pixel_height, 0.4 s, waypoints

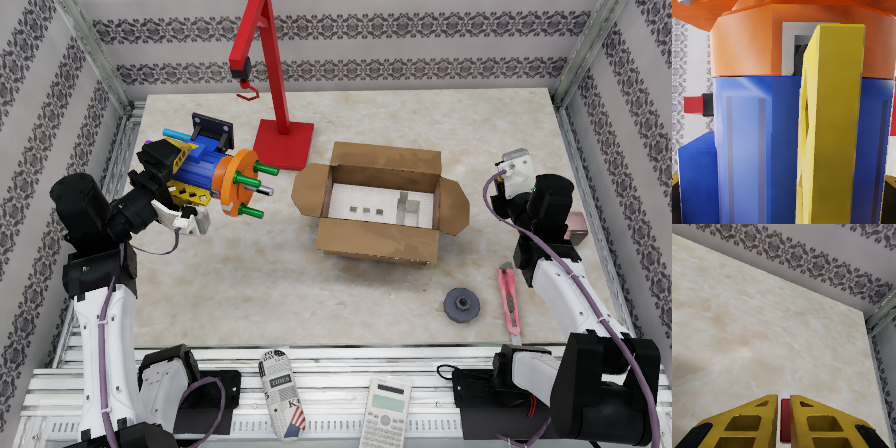R 326 772 538, -2 37 93, 93 -33 15, 5. L -252 627 458, 58 14 80, -6 99 -13, 86. Camera 956, -2 87 49, 100 2 0

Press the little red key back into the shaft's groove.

R450189257511465459495 L190169329500500500460
